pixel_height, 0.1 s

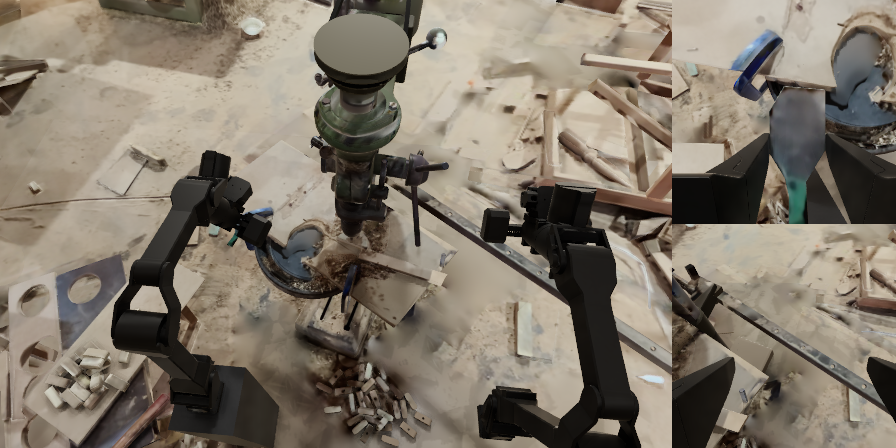R 376 704 430, 6 67 74, 100 0 -8, 86. L -215 841 492, 16 94 30, 88 0 -47, 33. Camera 979, 1 86 51, 100 -1 0

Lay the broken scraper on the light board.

R520218276500500500500 L232223153500494500467
